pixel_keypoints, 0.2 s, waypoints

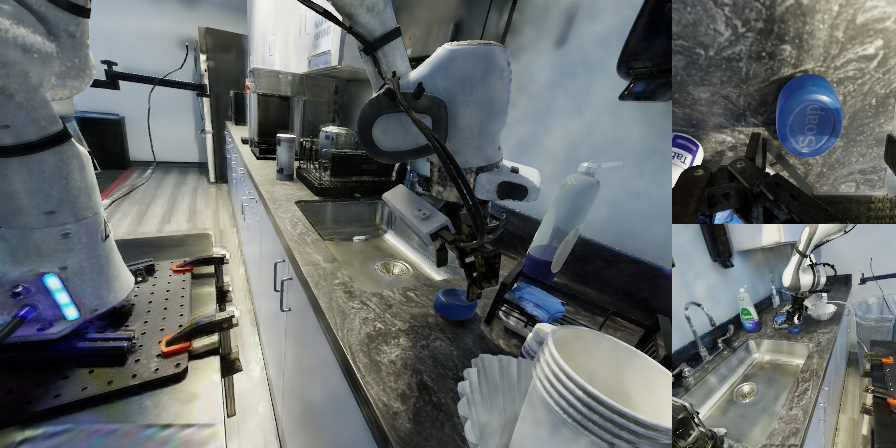R 206 99 461, 16 87 47, -21 -43 88, 87. Camera 308, 11 -91 -40

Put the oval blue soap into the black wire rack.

R623515517643638509602575516
